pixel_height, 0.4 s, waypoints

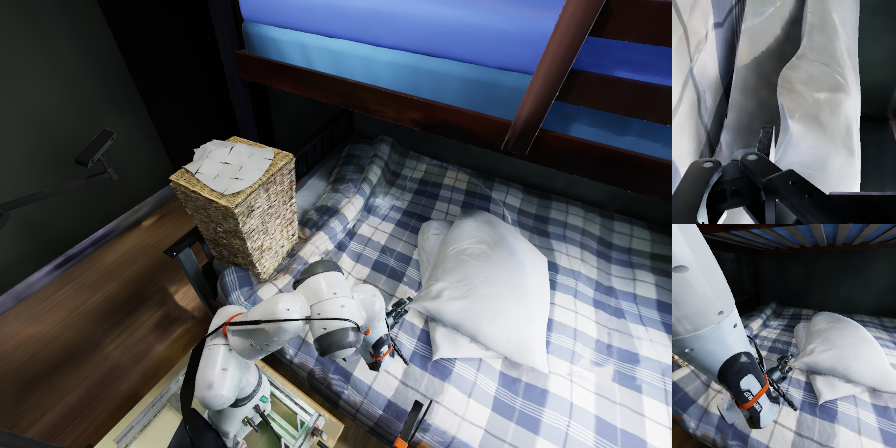R 287 1119 629, 79 10 61, 8 -99 6, 80. Camera 1258, 0 72 69, 100 0 0

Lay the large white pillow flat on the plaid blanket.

R420299124500502501499
